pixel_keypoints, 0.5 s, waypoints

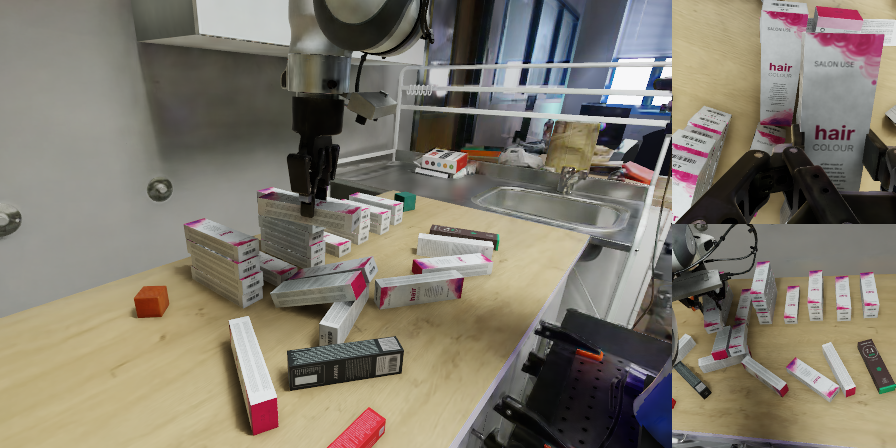R -35 -29 575, -6 93 36, -36 32 -88, 44. Camera 365, 2 -94 -35

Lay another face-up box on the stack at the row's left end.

R379358591393461550381467618
